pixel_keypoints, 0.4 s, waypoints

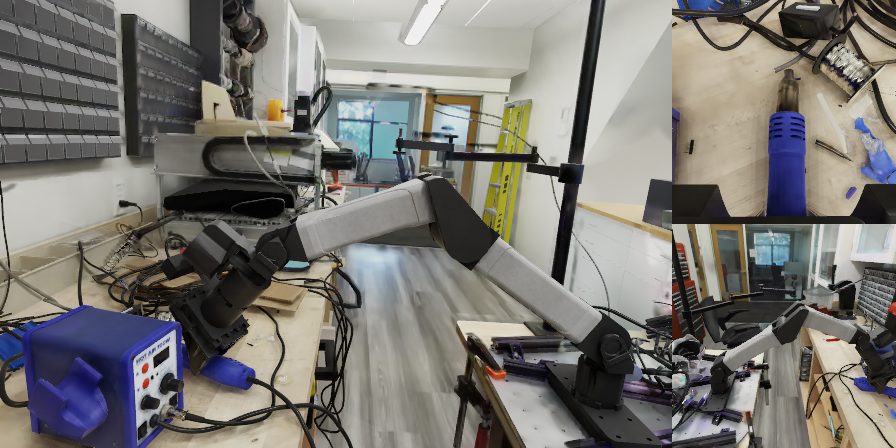R -210 224 666, -64 63 44, 44 -17 88, 34. Camera 383, 5 -98 -20

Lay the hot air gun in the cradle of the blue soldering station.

R413609483363670504372663460
